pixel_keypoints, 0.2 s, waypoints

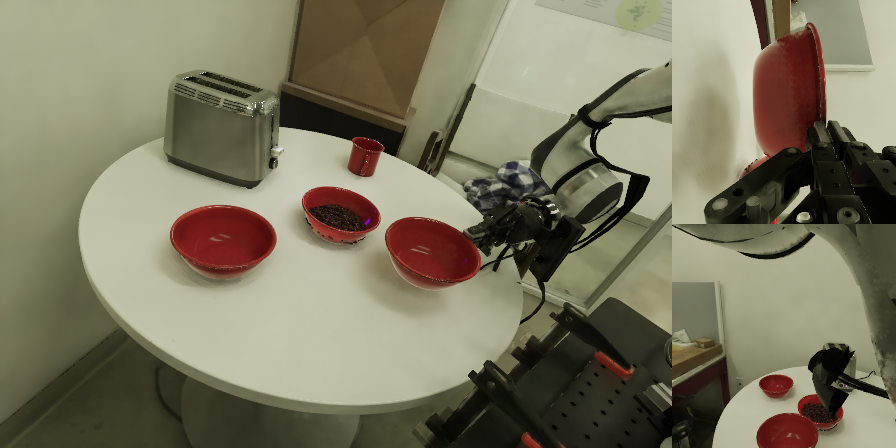R 240 20 658, -85 15 -50, 19 -80 -57, 6. Camera 433, 23 -80 -55

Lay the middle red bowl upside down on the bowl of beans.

R678499487633519485638506489
